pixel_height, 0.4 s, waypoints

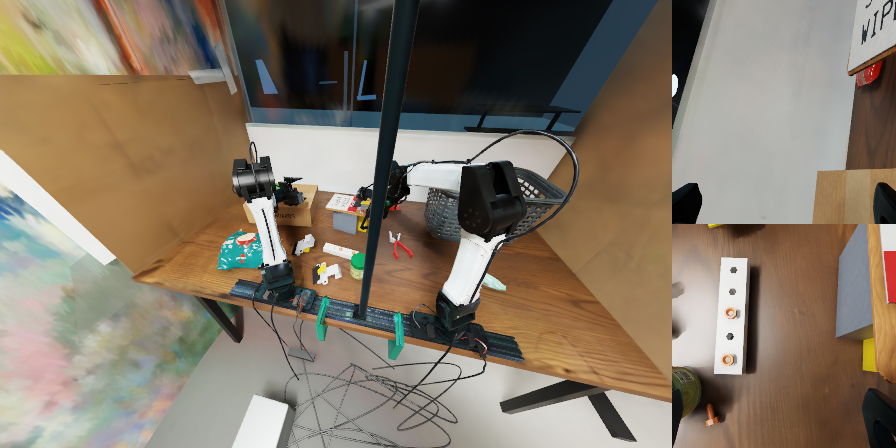R 120 451 587, -51 84 19, 35 0 94, 95. L -156 422 778, 75 5 66, 11 97 -20, 89. Camera 621, 0 63 78, 100 0 0

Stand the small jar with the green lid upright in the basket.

R365232149497499491501 L297182221488483488501
